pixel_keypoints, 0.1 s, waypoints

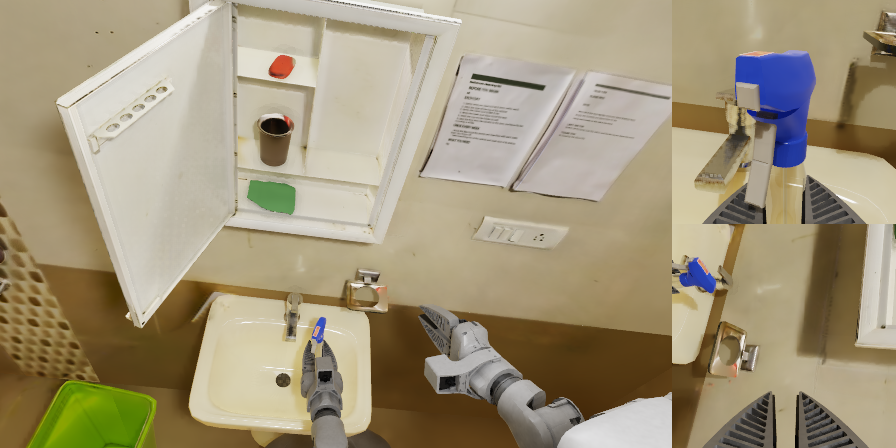R 185 184 970, -35 -33 88, -2 -93 -36, 17. L -51 329 1273, -12 -43 90, 99 -2 13, 29. Camera 1257, 16 -64 -75

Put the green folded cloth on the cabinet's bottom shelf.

R623682499589647501590620499 L485722470489674473474674473
